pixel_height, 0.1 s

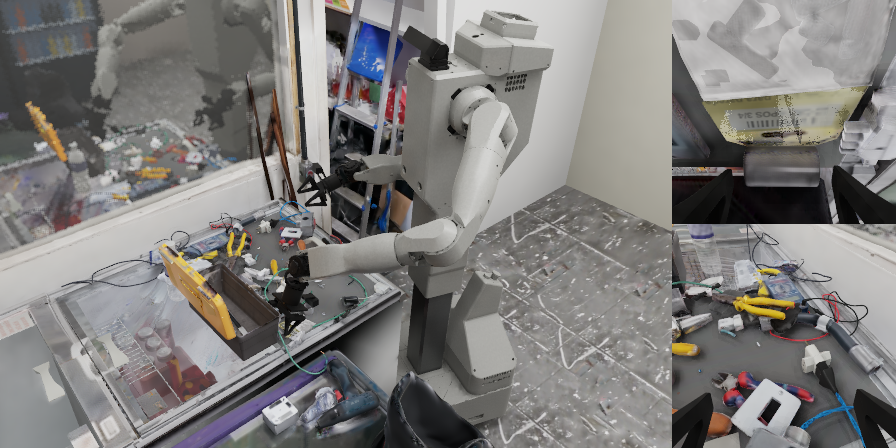R -118 1159 1869, -88 34 -33, -35 0 94, 89. L -168 1281 1319, -33 91 -26, 62 0 -78, 63. Camera 1307, 0 56 83, 100 0 0

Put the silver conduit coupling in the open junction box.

R304198146500500500499 L280328019500500500501
